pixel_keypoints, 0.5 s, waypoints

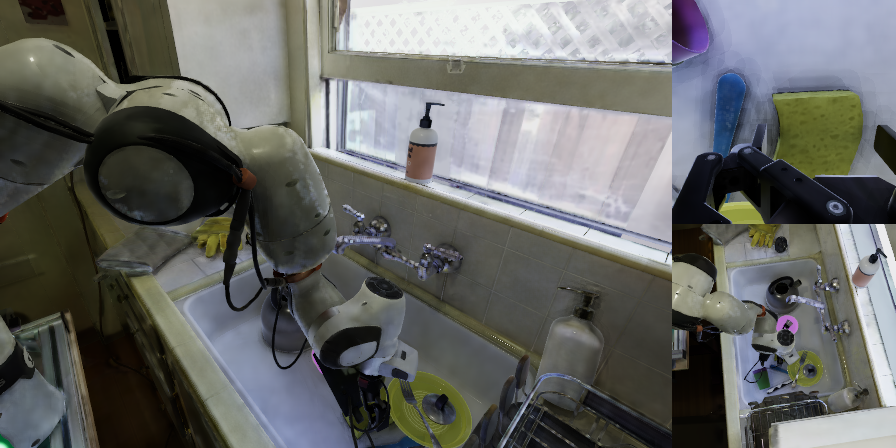R 55 415 727, -8 89 45, -44 -43 79, 88. Camera 559, 1 -88 -47

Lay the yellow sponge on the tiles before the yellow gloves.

R535730513537805536522765491
